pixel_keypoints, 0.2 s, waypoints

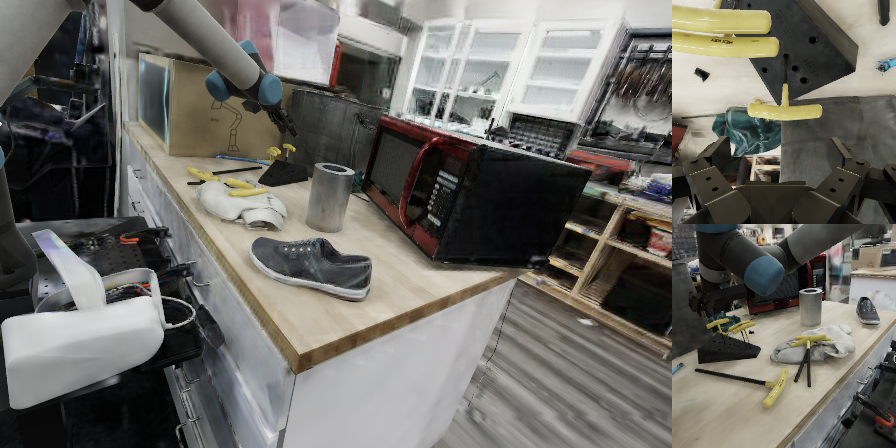R -164 -315 1126, 38 67 63, -56 -38 74, 85. Camera 325, 19 -91 -37

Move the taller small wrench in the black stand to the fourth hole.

R445323499456383475443374487
